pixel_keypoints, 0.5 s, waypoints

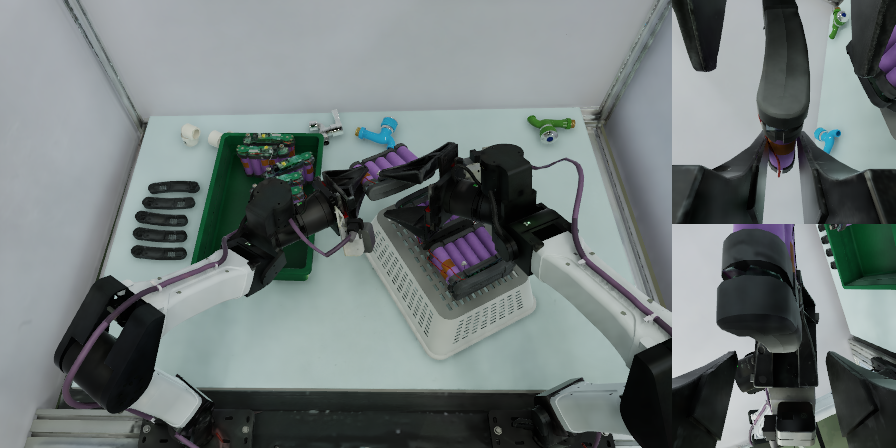R 91 -50 829, -76 -27 59, 16 80 57, 72. L 47 -76 877, 88 -40 23, 21 79 58, 22. Camera 963, -6 -54 -84

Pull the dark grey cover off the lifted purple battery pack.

R619477514552422522555475504 L464475500528440493526426507
